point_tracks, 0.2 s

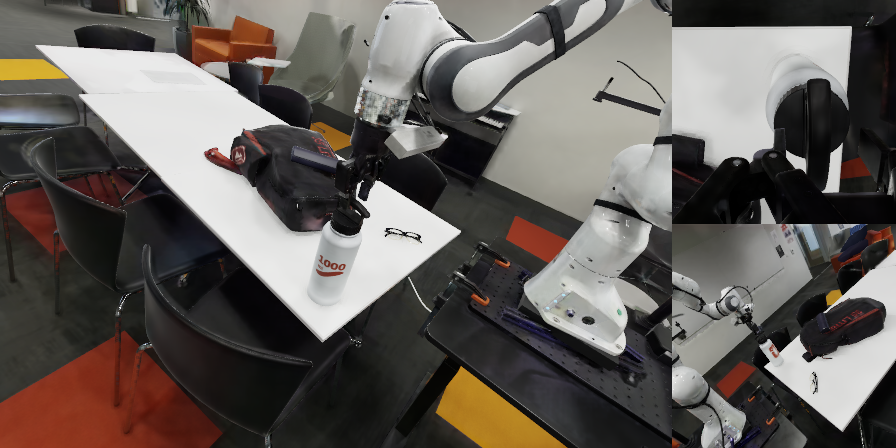R 37 -49 678, -21 80 56, -66 30 -69, 52. Camera 624, 23 -79 -57
0: (370.0, 145.0, 0.611)
1: (364.9, 195.6, 0.703)
2: (342.8, 204.4, 0.653)

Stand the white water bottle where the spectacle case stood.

0: (370.0, 150.2, 0.618)
1: (363.5, 198.9, 0.711)
2: (342.0, 207.9, 0.661)
